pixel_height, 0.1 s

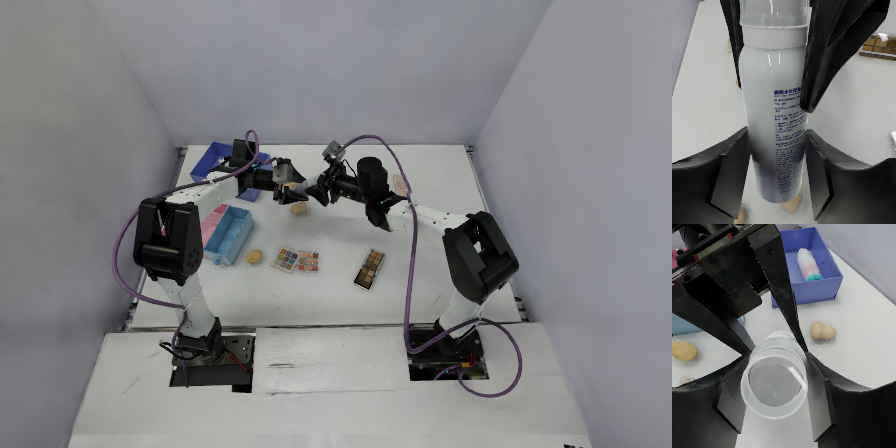R -53 643 518, -88 14 46, 46 0 89, 44. L -79 685 531, 97 24 4, -3 29 -96, 44. Camera 855, 1 86 52, 100 -2 0

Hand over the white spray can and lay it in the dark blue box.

R313184212500500500456 L306189172500500500456
